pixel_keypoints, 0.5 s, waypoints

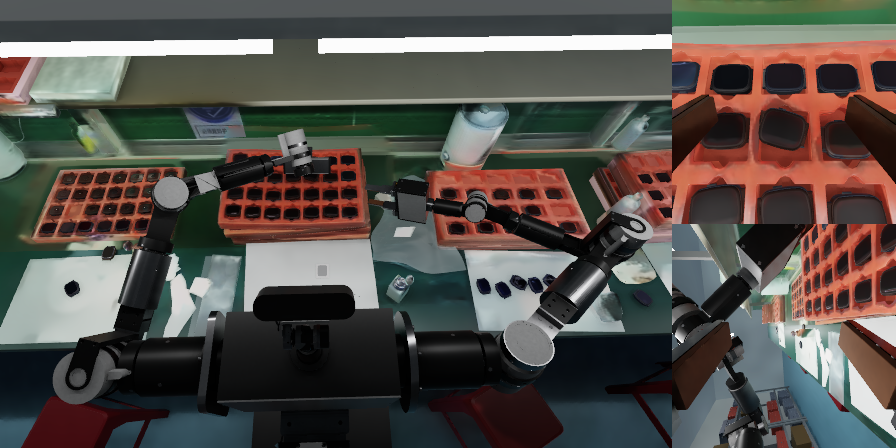R 103 -85 1137, -93 -18 32, 18 53 83, 64. L -89 -210 1325, -1 -23 97, 100 -1 1, 73. Camera 1271, 1 -49 -87

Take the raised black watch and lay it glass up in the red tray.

R575467500533443497536470503 L470421480488415481457415481
